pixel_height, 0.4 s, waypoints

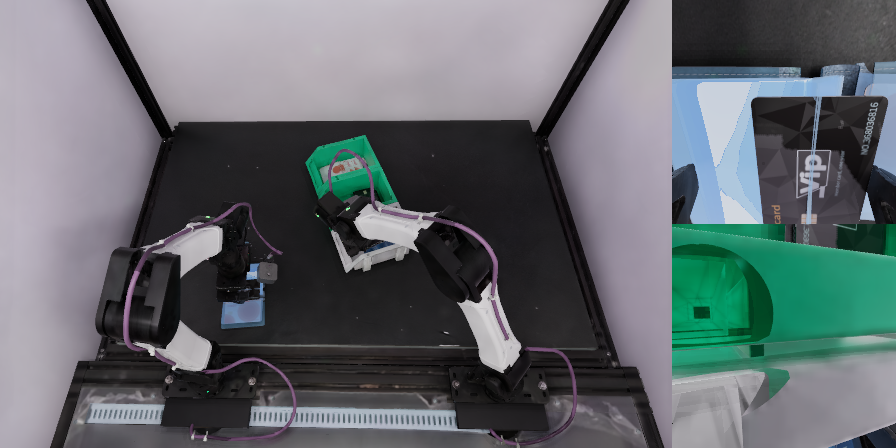R 64 942 522, 25 88 41, 88 -38 28, 59. L -252 944 401, 0 100 -1, 5 -1 -100, 86. Camera 970, -2 86 51, 100 2 0

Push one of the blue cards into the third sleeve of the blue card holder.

R370238026499500500501 L241280027500500500484
